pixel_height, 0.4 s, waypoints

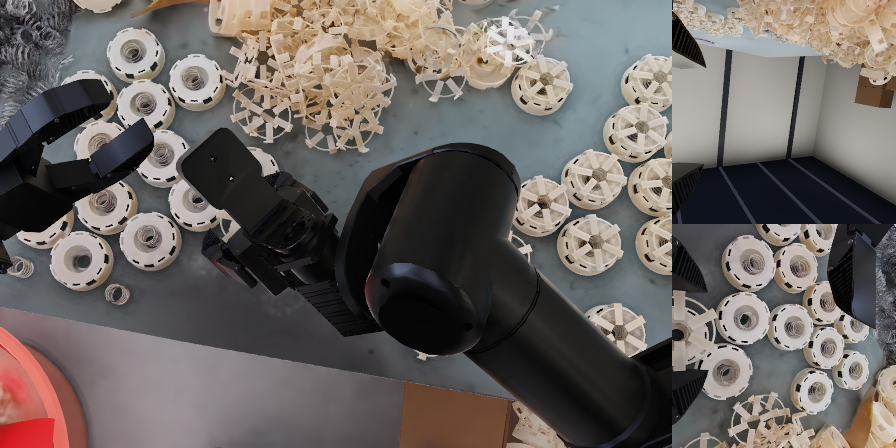R -96 665 164, -43 82 38, 68 1 74, 62. L -177 537 227, 83 -13 55, -18 -98 3, 76. Camera 745, 0 97 23, 100 0 0

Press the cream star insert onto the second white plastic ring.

R243211079500500499488 L131108207500499500501
